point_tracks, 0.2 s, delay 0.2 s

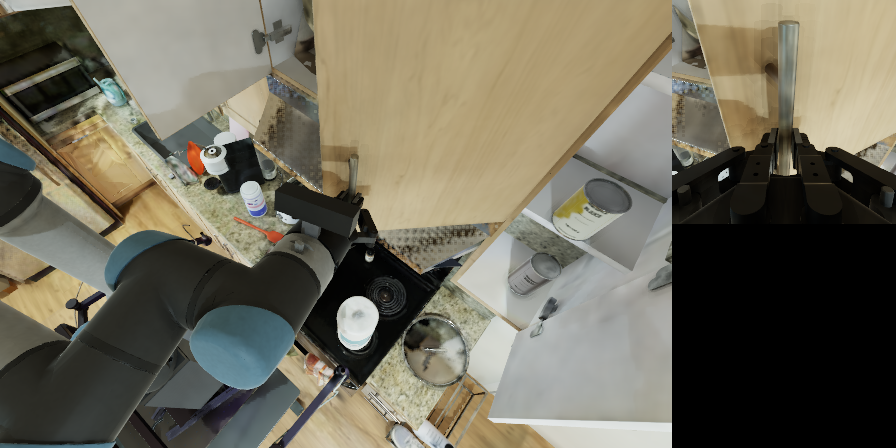R 22 -36 489, 37 -50 79, 92 34 -22, 12. Camera 1444, 0 -53 -85
0: (318.2, 242.8, 0.394)
1: (340.6, 198.0, 0.492)
2: (359.3, 204.5, 0.485)

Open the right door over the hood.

0: (321.7, 253.1, 0.390)
1: (344.3, 206.5, 0.487)
2: (356.3, 210.4, 0.483)
